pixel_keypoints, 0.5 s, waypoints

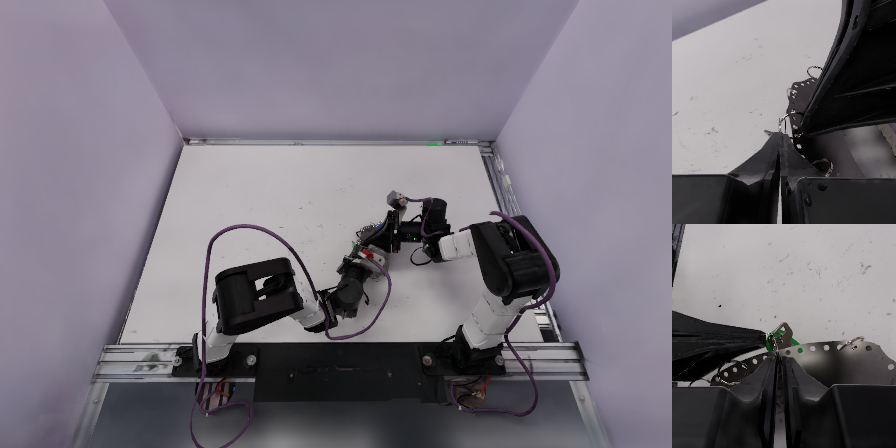R 88 50 868, -98 -1 18, 16 -55 82, 2. L 57 64 850, 25 -82 52, 93 35 12, 2. Camera 854, 0 -52 -86

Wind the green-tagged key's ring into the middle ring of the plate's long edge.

R574524497530524504531519495 L507596502522538500517535502
